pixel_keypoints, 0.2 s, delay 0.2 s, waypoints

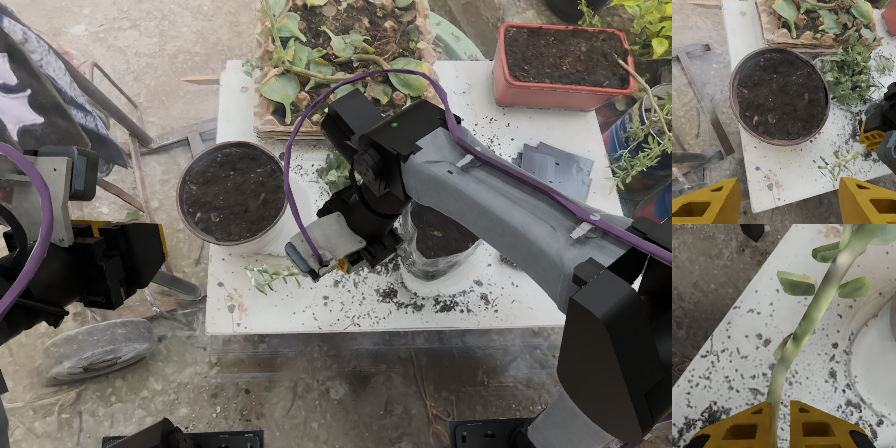R 4 45 647, -36 56 74, -63 -74 25, 4. L -200 8 477, 33 -35 88, 94 4 -33, 46. Camera 719, 2 -35 -94

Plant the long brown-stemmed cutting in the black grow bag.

R564446422503548401494529399 L236661561365553498327536509
